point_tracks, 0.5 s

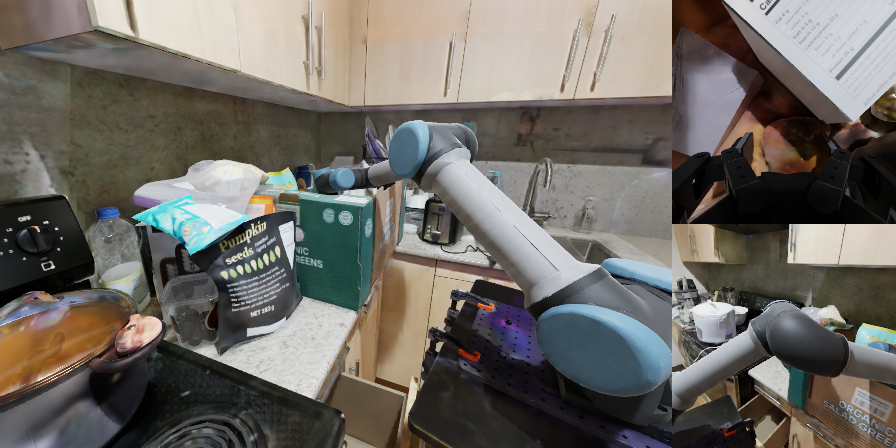R 27 83 1062, 28 95 16, -70 31 -64, 66. Camera 885, 1 -95 -31
0: (334.3, 216.0, 1.043)
1: (350.0, 241.1, 1.089)
2: (335.0, 249.0, 1.035)

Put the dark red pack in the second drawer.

0: (334.4, 216.4, 1.044)
1: (349.7, 241.8, 1.088)
2: (335.8, 249.1, 1.037)
